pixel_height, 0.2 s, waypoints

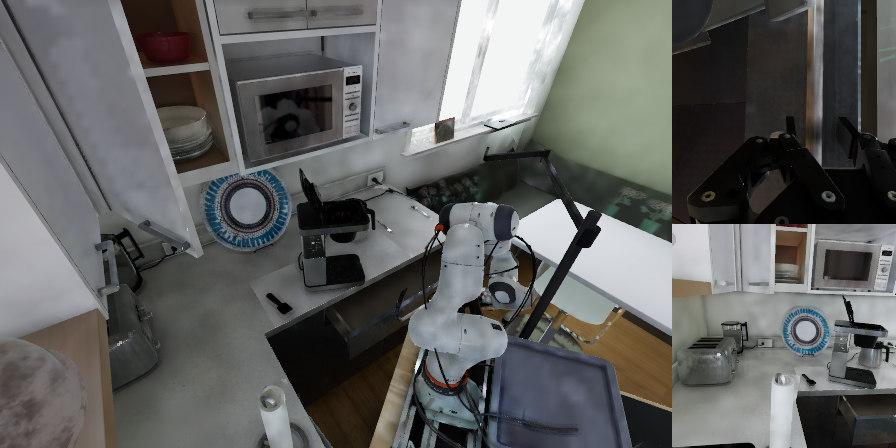R 462 1090 917, -76 49 42, -31 -85 44, 42. Camera 1208, 0 60 80, 100 0 0

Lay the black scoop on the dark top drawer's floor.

R447293158489499489499
